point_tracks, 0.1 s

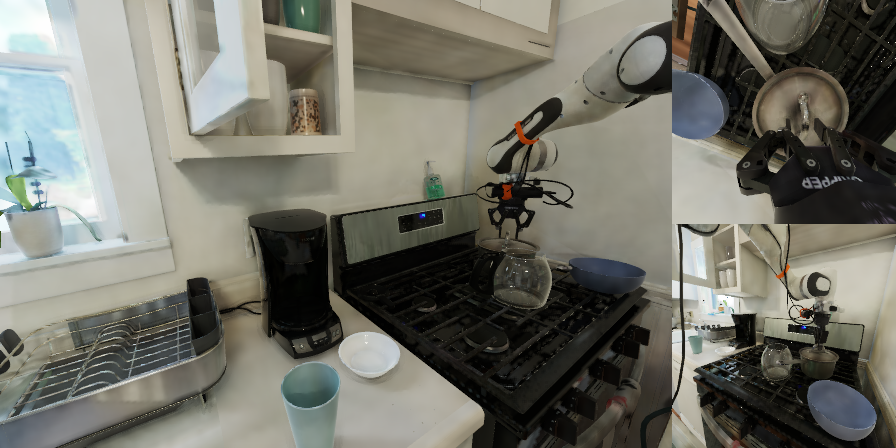R 610 39 958, 4 97 22, -85 -9 53, 45. Camera 453, -4 -97 -22
0: (511.7, 201.4, 0.931)
1: (519.2, 236.0, 0.941)
2: (497.5, 234.0, 0.975)

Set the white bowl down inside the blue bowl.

0: (512.2, 200.4, 0.930)
1: (519.7, 235.1, 0.940)
2: (497.9, 233.1, 0.974)
